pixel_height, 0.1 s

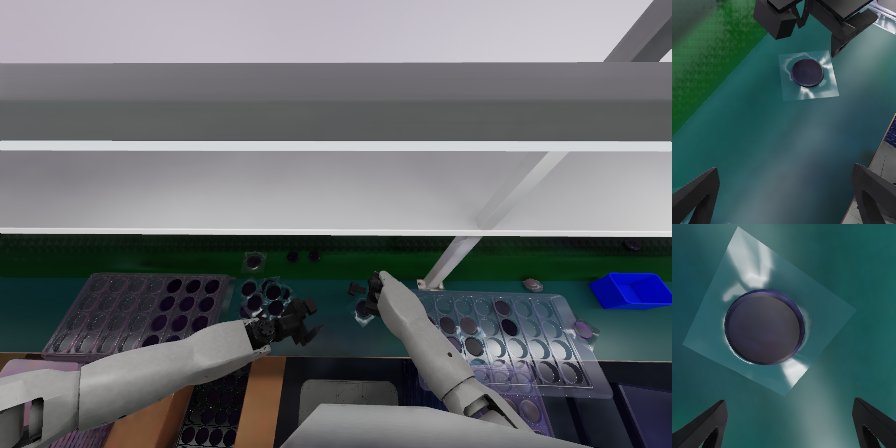R 144 944 269, 1 100 0, 29 0 96, 79. L -79 818 188, 60 70 40, 56 0 -83, 84. Base. Camera 1012, 0 83 56, 100 1 0

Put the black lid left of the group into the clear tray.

R370301066501501501501 L314316194500500500501 B500500500
